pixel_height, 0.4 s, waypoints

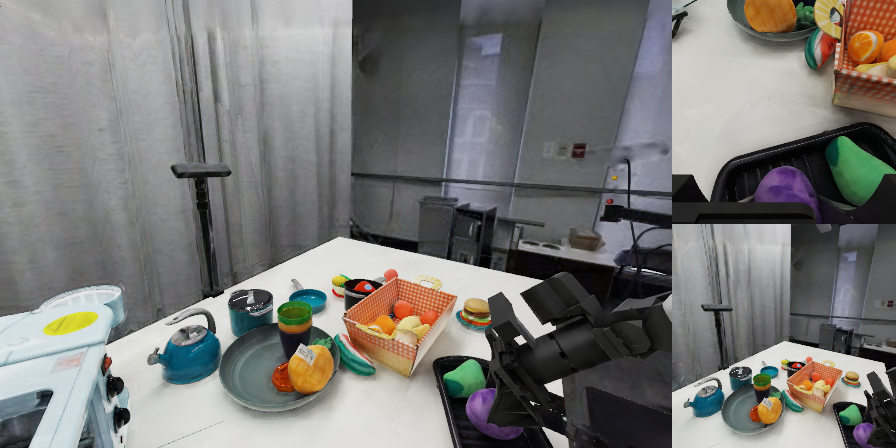R 264 414 387, -67 70 27, 38 1 93, 55. Camera 480, 0 27 96, 100 -2 0

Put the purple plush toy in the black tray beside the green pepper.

R493416047502501502494
